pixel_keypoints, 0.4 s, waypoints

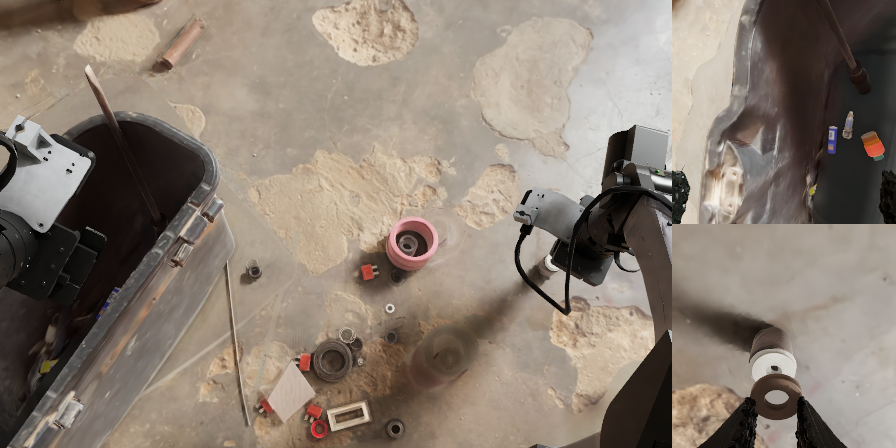R 322 43 834, 1 28 96, 50 -83 24, 22. L -287 -2 570, -18 -20 96, 85 47 25, 93. Camera 877, 0 -32 -95

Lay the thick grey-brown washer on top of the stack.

R760519526721571522730542520 L153540500258538501142451499
